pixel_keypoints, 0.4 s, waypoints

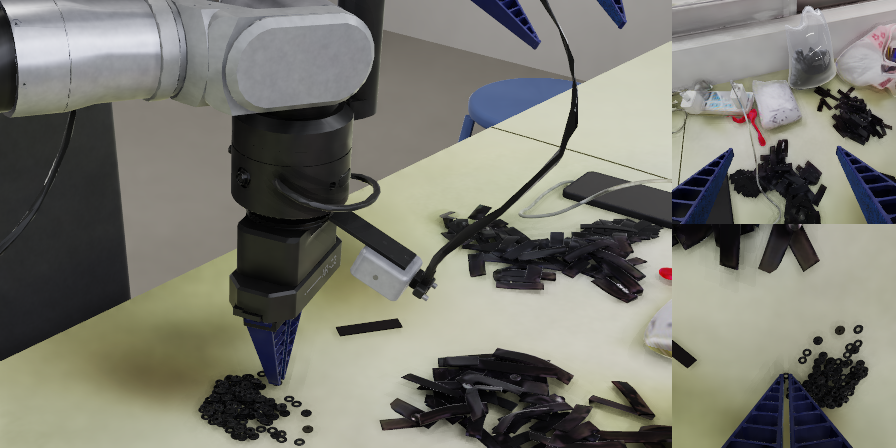R -46 120 901, 0 89 45, -38 41 -83, 7. L 216 -177 989, 46 81 -36, -84 26 -49, 103. Camera 525, 0 -89 -45

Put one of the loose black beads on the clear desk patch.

R455477499463664497452685501
